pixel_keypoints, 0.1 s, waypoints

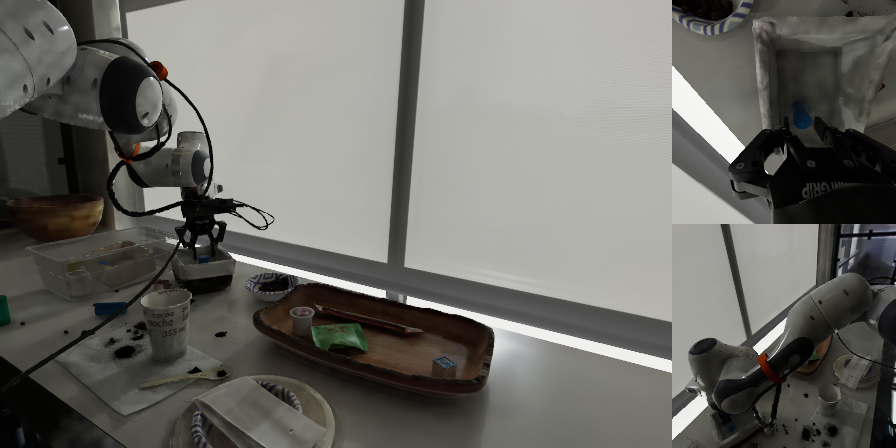R -385 88 1079, -2 95 32, -86 14 -49, 46. Camera 419, 3 -97 -23

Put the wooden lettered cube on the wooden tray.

R363475489377532487356536490
